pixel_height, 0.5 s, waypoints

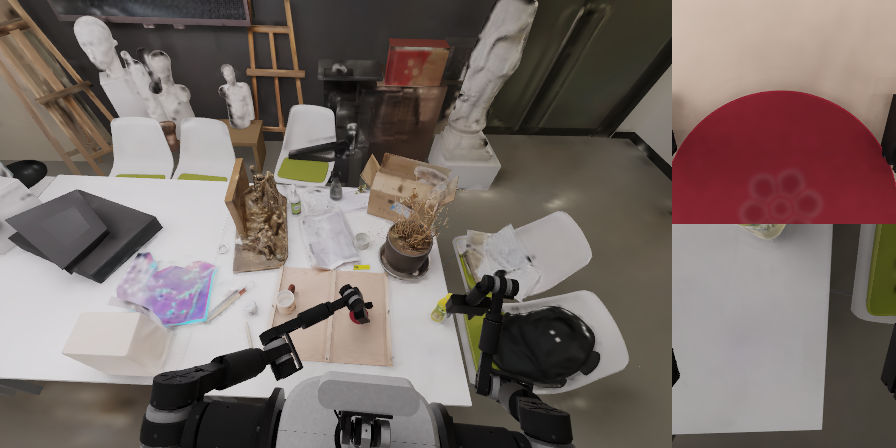R 533 1193 498, 1 100 1, 100 -1 -7, 80. L 173 1389 588, 37 93 7, 18 0 -98, 79. Camera 1410, 2 78 63, 100 -3 0

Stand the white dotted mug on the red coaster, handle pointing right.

R459315217 L366313024500500500501
